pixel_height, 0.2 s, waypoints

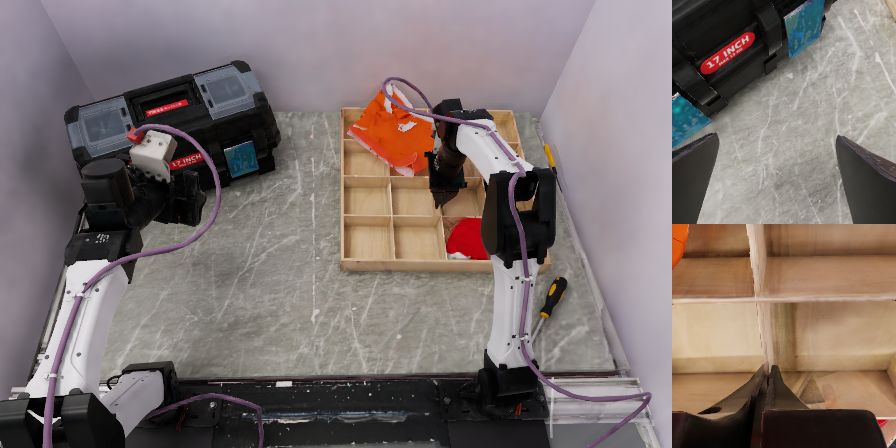R 255 905 617, 0 99 13, 100 0 0, 3. L -273 725 511, 24 42 87, 96 0 -27, 89. Camera 949, 2 85 52, 100 -2 0

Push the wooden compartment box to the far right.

R444193052505492500497 L179191225500500500500
